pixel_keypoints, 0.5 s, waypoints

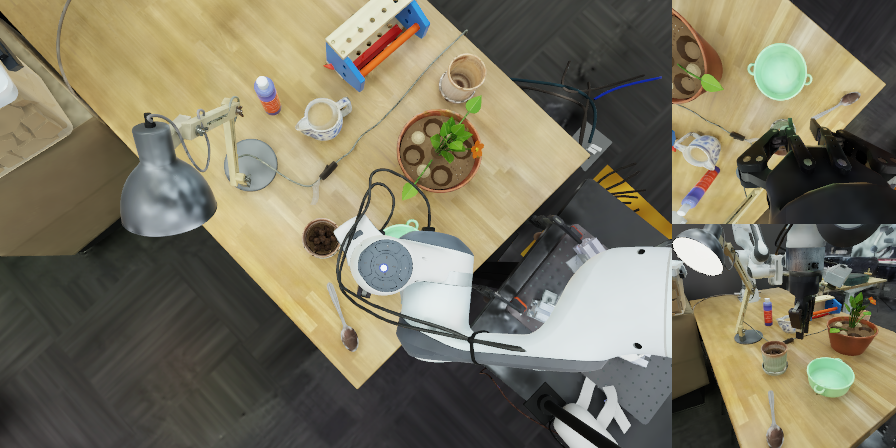R 71 85 843, 2 9 100, -24 97 -8, 35. Camera 1051, 0 -9 -100

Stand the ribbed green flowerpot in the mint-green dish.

R479556591484534577481565581
